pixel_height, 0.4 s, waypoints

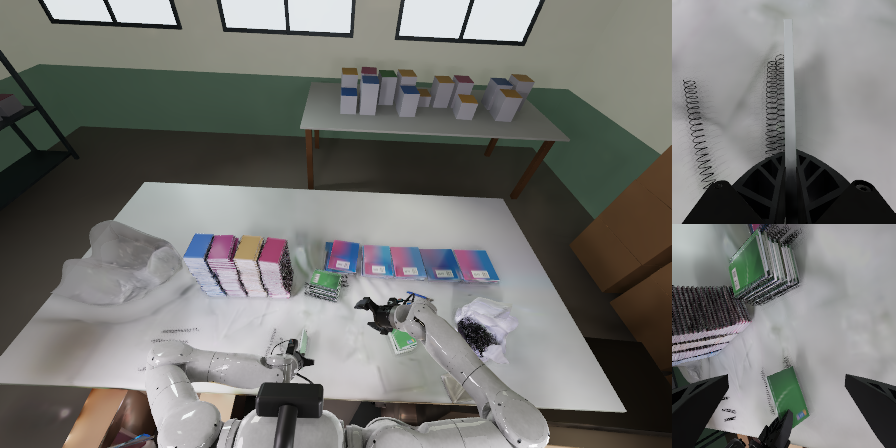R 132 980 463, -60 71 38, 60 71 -38, 88. L -100 1145 375, 17 86 48, 99 -14 -9, 6. Camera 1206, 2 72 69, 100 -3 0

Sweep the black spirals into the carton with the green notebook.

R363317226500500500501 L281354061501500504497
